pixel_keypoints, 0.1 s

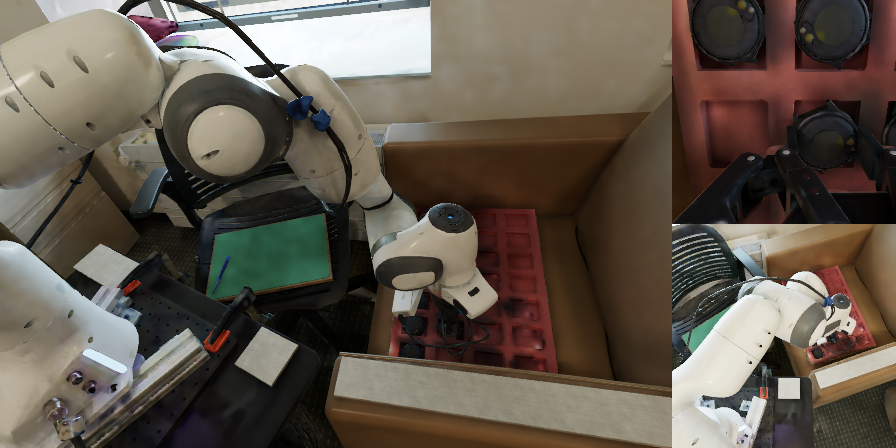R 249 224 863, 20 69 70, 23 -72 65, 46. Camera 545, -19 -68 -71

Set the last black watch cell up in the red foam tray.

R614607500612659516613644486
